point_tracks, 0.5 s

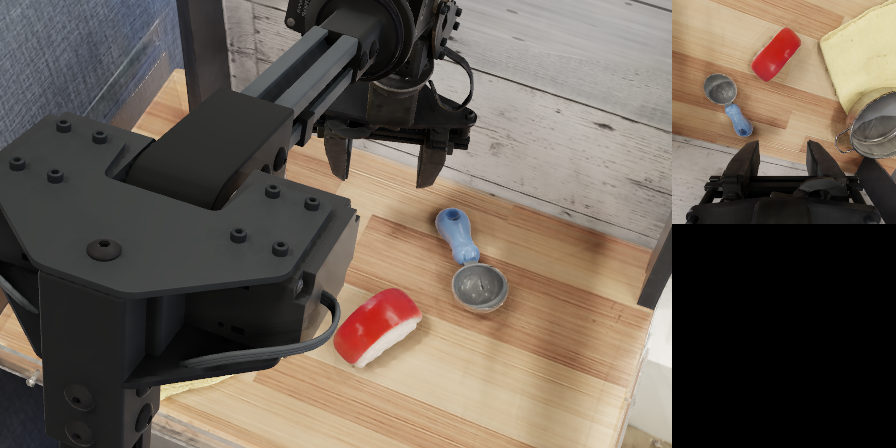R 30 -41 656, -3 51 86, -99 -11 3, 45. Camera 601, 0 -57 -82
0: (399.3, 32.2, 0.553)
1: (434.4, 164.3, 0.655)
2: (332.0, 152.7, 0.657)

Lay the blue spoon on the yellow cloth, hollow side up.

0: (474.9, 73.1, 0.571)
1: (497.9, 195.7, 0.673)
2: (400.7, 202.7, 0.668)
